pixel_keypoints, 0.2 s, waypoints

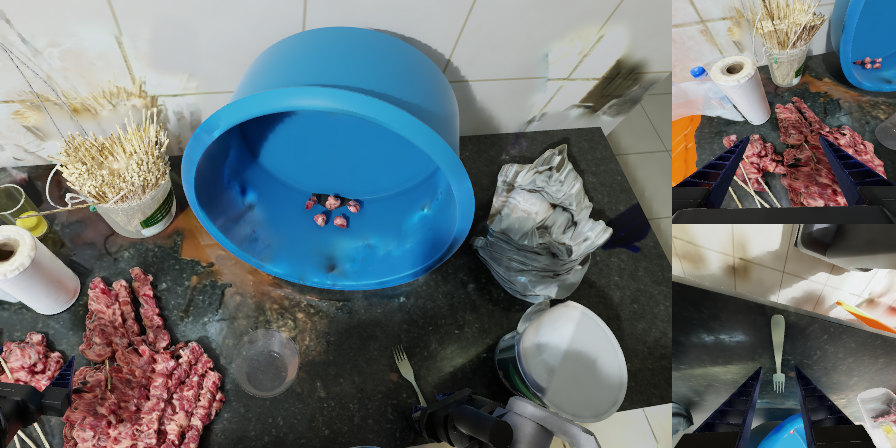R 174 340 889, -21 22 95, -91 30 -27, 46. L -451 199 701, 0 -46 89, 98 15 8, 103. Camera 959, 12 -45 -89

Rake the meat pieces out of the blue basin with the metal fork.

R620791506605767504580785507
